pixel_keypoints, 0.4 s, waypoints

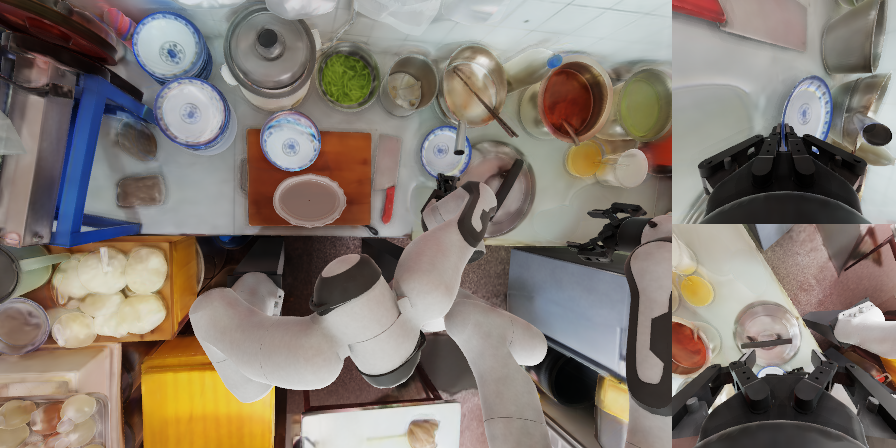R 596 14 716, -14 -9 99, -59 81 -2, 85. L 346 -148 972, 2 -71 70, 25 -68 -69, 5. Camera 969, 14 9 -99

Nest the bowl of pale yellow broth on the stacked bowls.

R800518500756482500731534500 L598478447589436454587442447
